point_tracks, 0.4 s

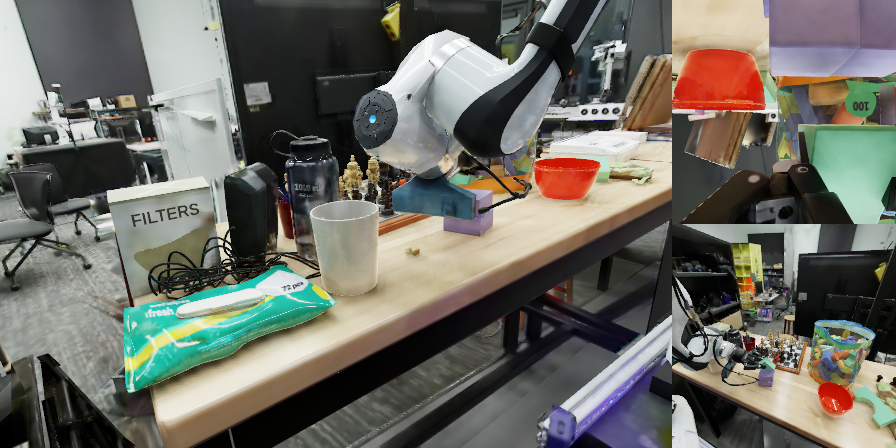R 254 -103 711, 62 7 78, -77 -13 62, 32. Camera 271, -8 -94 -32
0: (442.8, 157.7, 0.617)
1: (480.5, 171.6, 0.695)
2: (453.8, 170.5, 0.728)

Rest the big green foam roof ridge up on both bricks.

0: (443.5, 168.4, 0.627)
1: (472.1, 181.7, 0.715)
2: (461.8, 181.0, 0.728)
